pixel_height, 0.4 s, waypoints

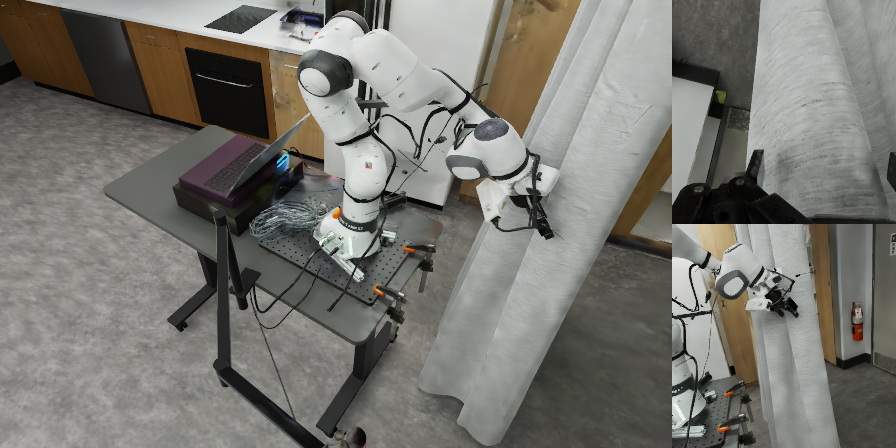R 535 762 779, 60 80 -4, 6 1 100, 88. Camera 1075, 0 70 72, 100 0 0

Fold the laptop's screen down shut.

R491215321495475539501
